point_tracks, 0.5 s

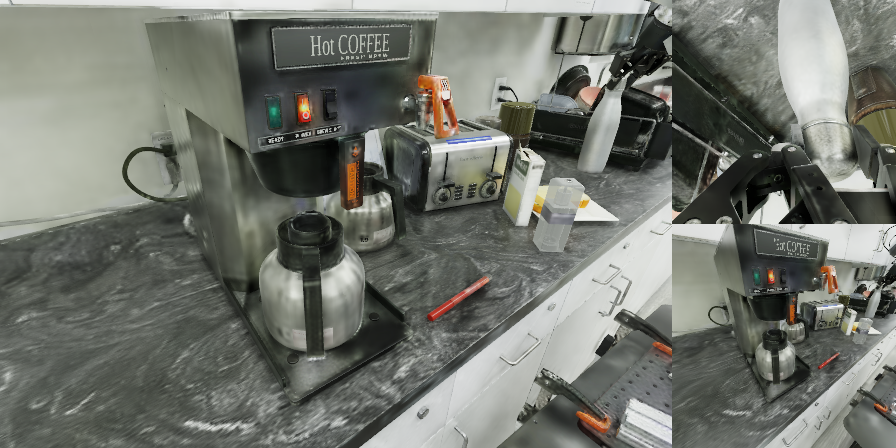R 755 -371 937, -5 53 85, -99 8 -10, 41. Camera 428, -2 -88 -48
0: (656.1, 40.9, 0.836)
1: (629.8, 84.3, 0.940)
2: (608.9, 85.1, 0.934)

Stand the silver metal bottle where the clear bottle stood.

0: (666.4, 18.7, 0.807)
1: (631.6, 66.1, 0.909)
2: (623.9, 66.4, 0.908)
